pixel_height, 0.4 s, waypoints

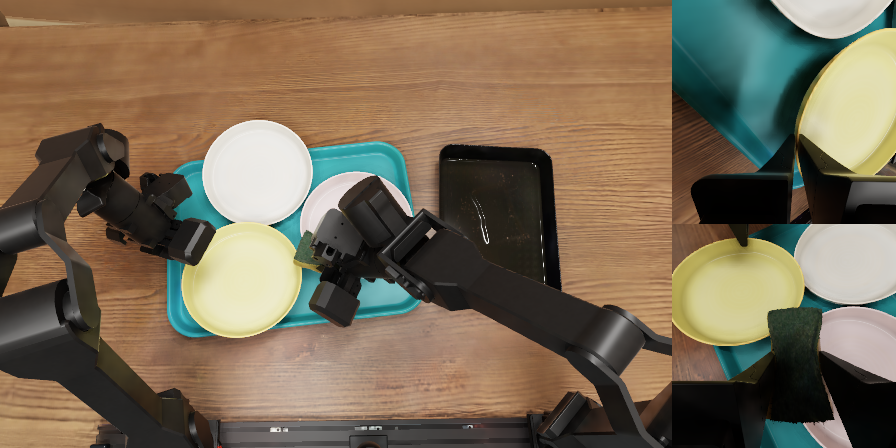R -23 708 194, -57 79 21, 41 6 91, 37. L -243 739 205, 37 90 -23, 84 -43 -32, 1. Camera 786, -2 94 33, 100 2 0

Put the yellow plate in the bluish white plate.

R390247075508536499494 L183218095512495501499
